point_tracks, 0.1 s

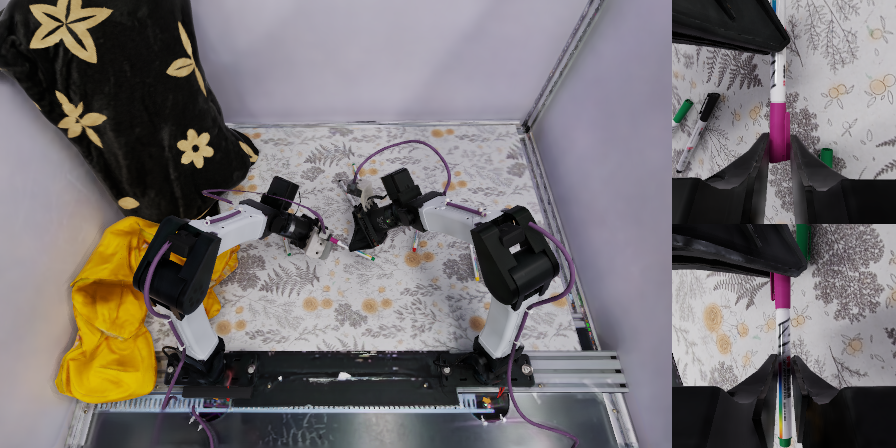R 42 50 1001, -79 29 54, 40 -42 81, 9. L -22 36 1019, 80 32 50, -41 91 6, 13. Camera 972, -2 -50 -87
0: (395.4, 230.5, 0.935)
1: (350.9, 246.8, 0.989)
2: (355.3, 241.4, 1.012)
10: (286.0, 222.6, 0.959)
11: (324.5, 244.1, 1.020)
12: (329.8, 232.2, 1.019)

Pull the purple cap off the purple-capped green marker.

0: (400.7, 238.1, 0.938)
1: (358.6, 256.0, 0.998)
2: (361.9, 252.7, 1.014)
10: (280.1, 219.2, 0.962)
11: (318.6, 236.8, 1.031)
12: (321.7, 229.5, 1.030)
